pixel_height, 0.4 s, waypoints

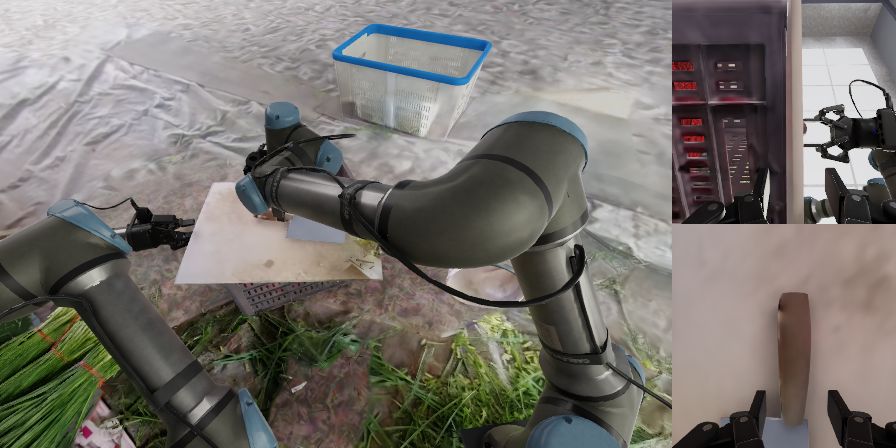R -179 660 612, -17 98 3, 18 0 98, 53. L -450 702 594, 98 -1 20, -1 -100 0, 49. Camera 966, -3 76 65, 100 4 0

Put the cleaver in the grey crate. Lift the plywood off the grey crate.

R285217282500499500460 L201227266500500501459
